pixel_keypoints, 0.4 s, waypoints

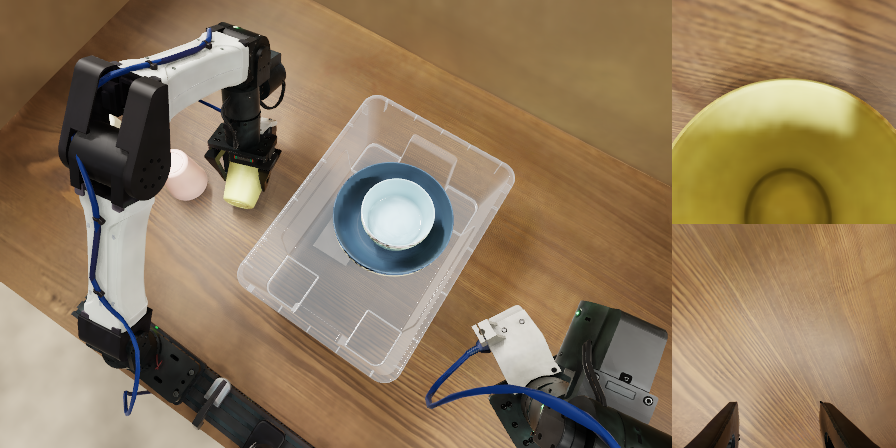R 235 199 511, 25 20 95, 86 -49 -12, 40. L -166 -82 788, -11 68 72, 97 25 -8, 71. Camera 755, -2 -32 -95

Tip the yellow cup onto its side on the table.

R720781500671767500721731499 L407354502440449498381428501
